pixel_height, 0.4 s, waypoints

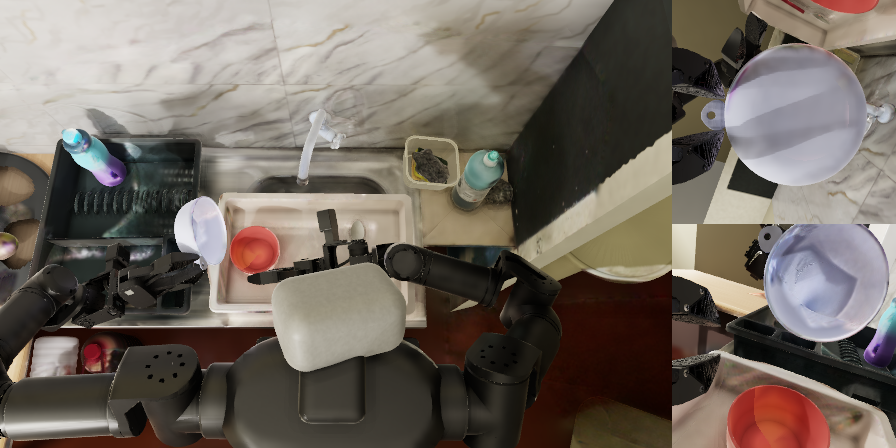R -194 1069 222, -93 36 -3, 33 89 32, 27. L -295 965 232, 93 -15 33, -26 -91 32, 32. Camera 1215, -1 95 31, 100 1 0

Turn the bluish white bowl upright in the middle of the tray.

R256264159458528517501 L199263250500500500488
